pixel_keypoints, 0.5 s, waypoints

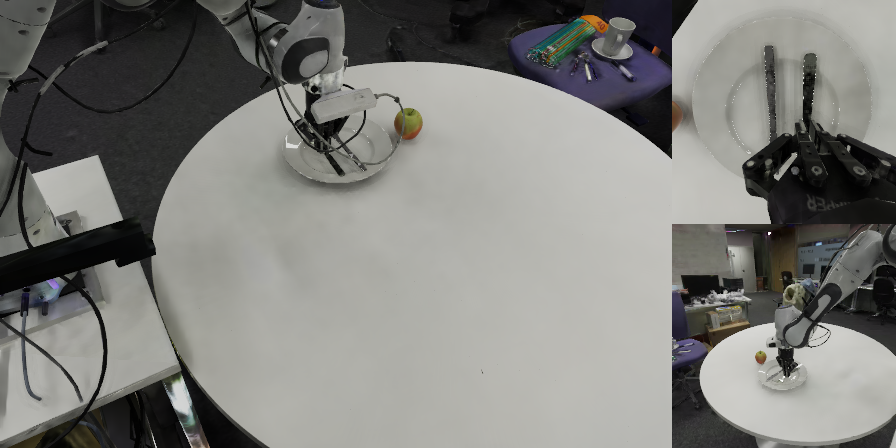R -30 -179 1282, -1 69 72, -89 33 -33, 11. Camera 852, 0 -68 -73

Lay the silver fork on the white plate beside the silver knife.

R489320501498380503480389500
